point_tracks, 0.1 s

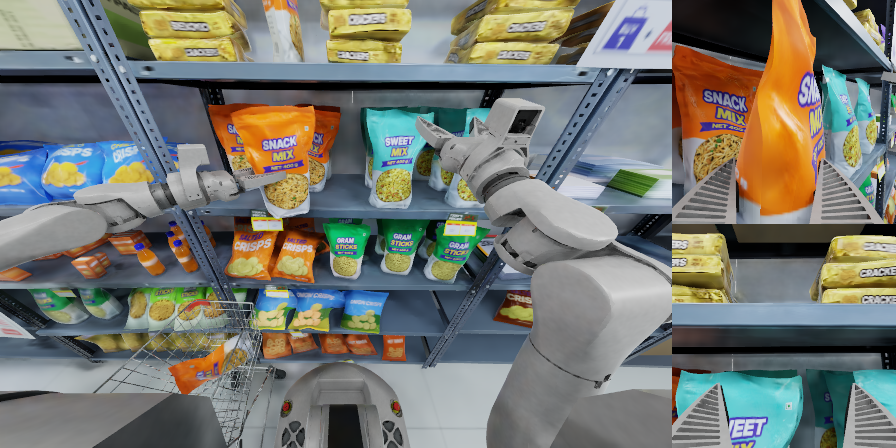R 259 -240 444, 1 -76 65, 100 1 -1, 119. L -177 -151 543, 78 -35 52, 62 42 -66, 77. Base. Camera 299, 0 -84 -54
0: (468.4, 147.5, 0.366)
1: (416.4, 122.0, 0.444)
2: (475.4, 122.3, 0.443)
10: (230.0, 181.3, 0.480)
11: (281.9, 176.1, 0.511)
12: (268.1, 168.1, 0.575)
base: (0.000, 0.000, 0.000)

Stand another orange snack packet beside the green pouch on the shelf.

0: (468.3, 147.6, 0.366)
1: (416.1, 122.0, 0.444)
2: (475.7, 122.3, 0.443)
10: (235.3, 181.6, 0.493)
11: (285.1, 176.4, 0.522)
12: (273.7, 169.4, 0.581)
